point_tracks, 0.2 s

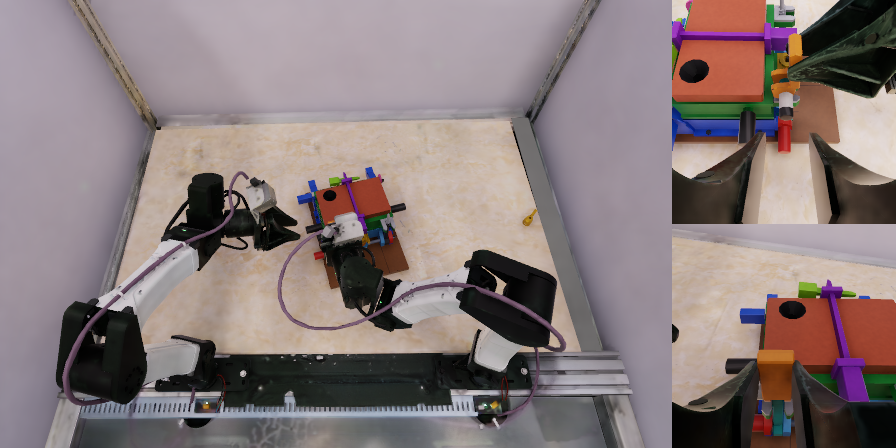R -4 5 893, -26 -83 50, 97 -24 9, 23. L -91 9 882, 95 -8 30, 24 81 -54, 33. Camera 945, -3 -49 -87
0: (349.0, 275.2, 0.833)
1: (324.5, 228.8, 0.891)
2: (343.6, 223.9, 0.895)
10: (237.2, 233.2, 0.845)
11: (296.4, 238.3, 0.867)
12: (291.8, 218.5, 0.896)

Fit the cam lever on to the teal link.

0: (347.8, 267.4, 0.824)
1: (324.7, 224.7, 0.894)
2: (341.7, 220.5, 0.898)
10: (237.1, 233.0, 0.844)
11: (296.3, 237.9, 0.866)
12: (291.6, 218.0, 0.895)
